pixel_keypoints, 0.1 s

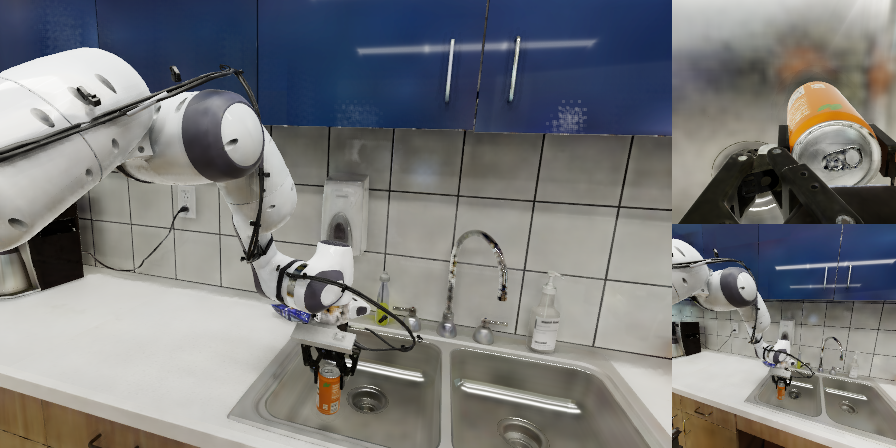R -14 377 868, -4 98 22, -96 -10 27, 58. Camera 516, 4 -98 -19

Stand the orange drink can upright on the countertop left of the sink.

R490623473496697476480692464
